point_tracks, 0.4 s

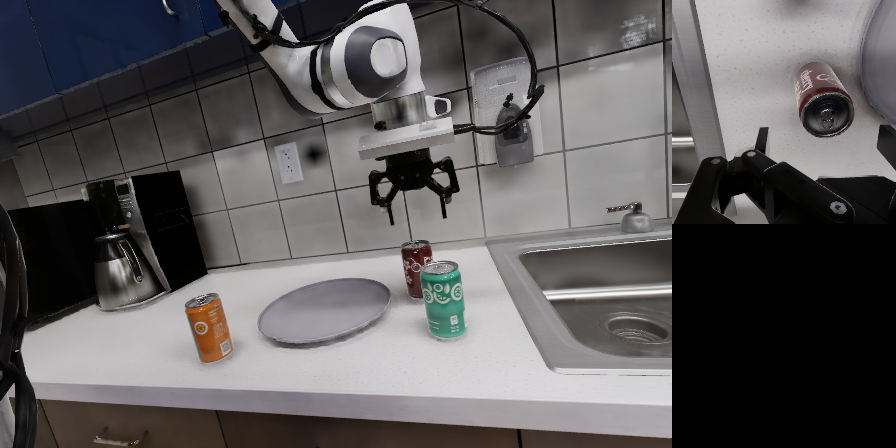R 150 -5 596, 24 91 33, -94 14 32, 87. Camera 275, -19 -97 -17
0: (407.1, 156.4, 0.557)
1: (449.3, 216.9, 0.579)
2: (389.3, 225.0, 0.613)

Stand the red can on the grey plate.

0: (404.0, 178.2, 0.569)
1: (445.4, 236.6, 0.591)
2: (386.8, 243.5, 0.626)
